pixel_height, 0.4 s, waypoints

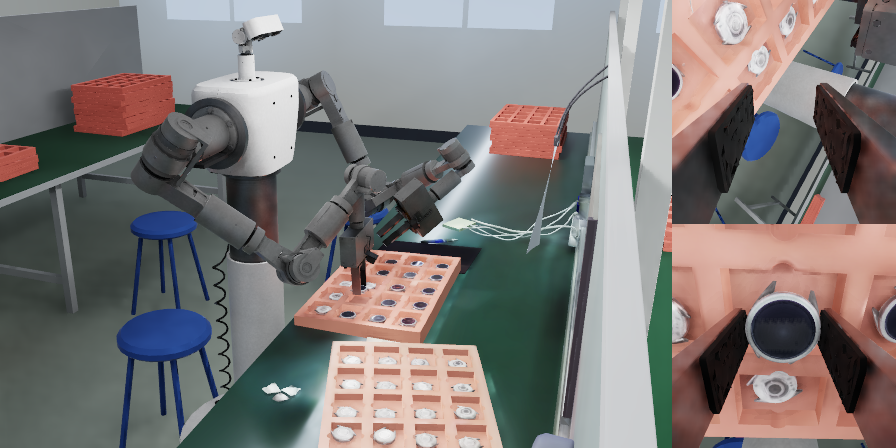R 64 824 1761, 5 100 -2, -32 0 -95, 41. L 141 739 1913, -76 57 -30, -45 -80 -39, 34. Camera 888, 0 34 94, 100 0 0

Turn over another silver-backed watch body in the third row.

R360290053500500500494 L384238148501500500501
